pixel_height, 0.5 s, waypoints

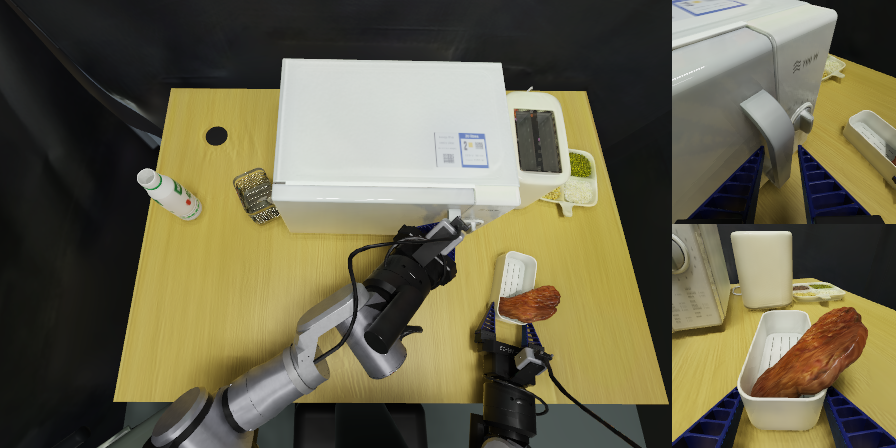R 389 719 11, 27 17 95, 96 0 -27, 69. L 217 590 158, 65 42 63, 70 0 -71, 36. Camera 750, 0 96 28, 100 0 0

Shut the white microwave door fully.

R518311062500500500483 L446232160500500500499
